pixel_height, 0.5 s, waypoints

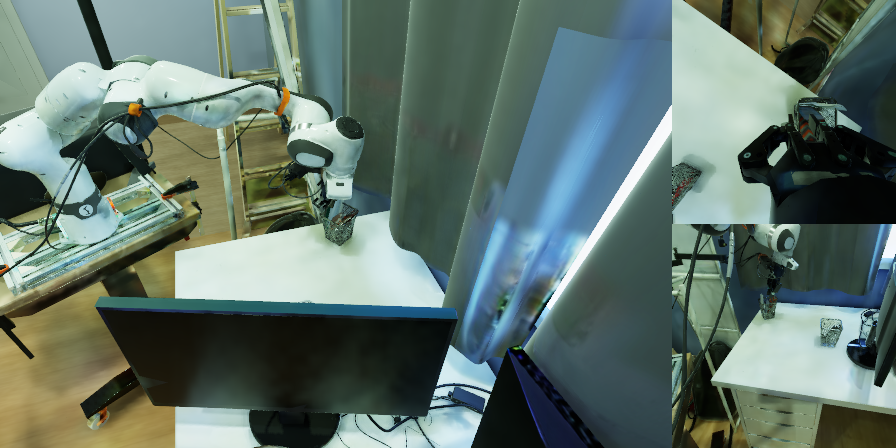R -26 773 946, -17 94 30, 64 -12 76, 33. Camera 938, 0 66 75, 100 0 0

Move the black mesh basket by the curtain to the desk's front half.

R326221097500497497501
